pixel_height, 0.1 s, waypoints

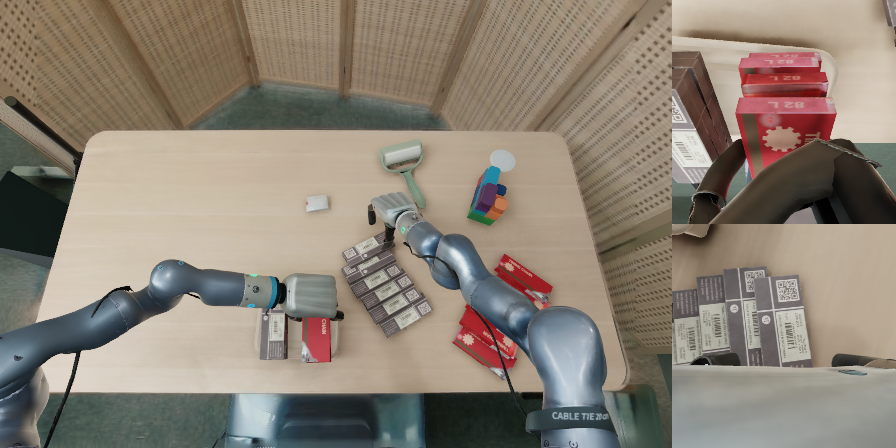R 101 834 291, -36 85 -38, -32 27 91, 70, tips -21 85 127, -37 143 137, -41 83 88, -49 72 69, -62 80 53. L -45 780 92, 1 91 -42, 100 0 2, 55, tips 16 85 124, 31 131 140, 31 77 82, 45 70 68, 61 81 61. Camera 897, 0 93 36, 100 0 0

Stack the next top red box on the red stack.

R379235064499500500508t500501499i500499500r500500500 L316318110499497501473t500500500i500500500
